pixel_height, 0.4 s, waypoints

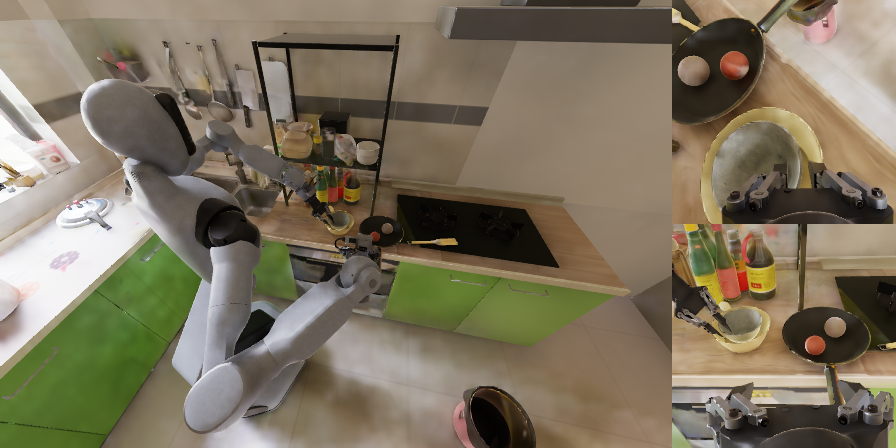R 92 653 546, 13 60 79, 99 0 -16, 90. L -22 802 829, 55 82 -17, -68 32 -66, 22. Camera 861, 0 69 72, 100 0 0

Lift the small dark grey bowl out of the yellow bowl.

L332225055500500500499
